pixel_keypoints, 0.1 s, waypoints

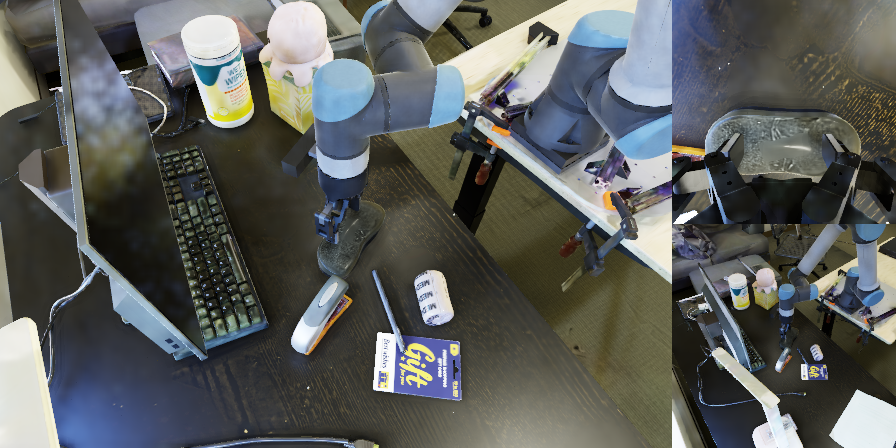R 13 -6 788, 2 57 82, 49 -72 49, 70. Camera 718, -2 -57 -82

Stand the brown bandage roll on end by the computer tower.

R514415465498520464527454475
